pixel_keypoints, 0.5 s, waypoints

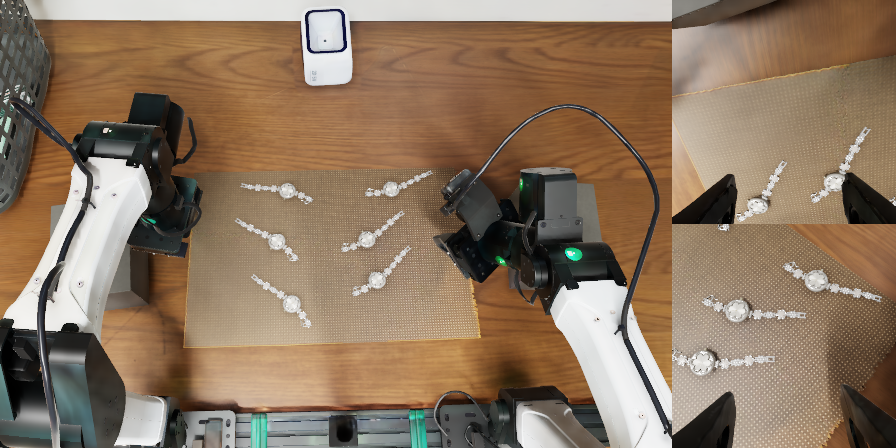R 168 10 816, -46 -15 87, 71 -65 27, 49. L -222 16 797, -3 37 93, 16 -92 37, 49. Camera 903, 3 -36 -93

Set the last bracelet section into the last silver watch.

done
